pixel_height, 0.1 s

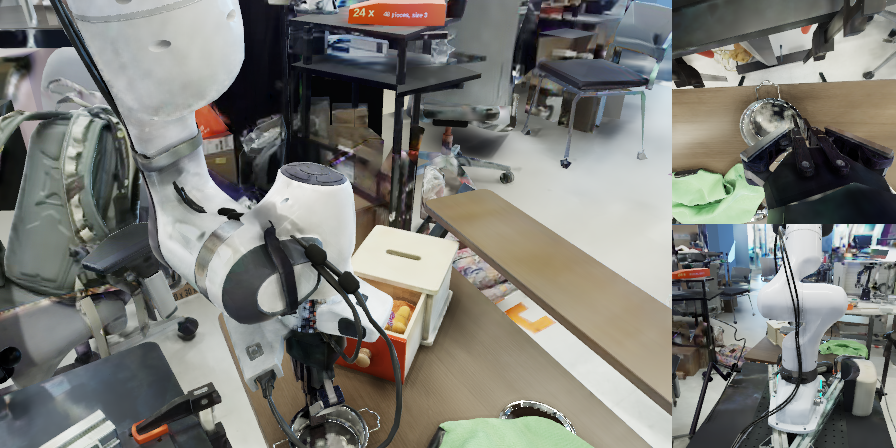R -27 575 498, -2 100 -1, -38 0 92, 9. Camera 601, 0 50 86, 100 0 0

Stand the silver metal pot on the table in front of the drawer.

R318412022501503498495
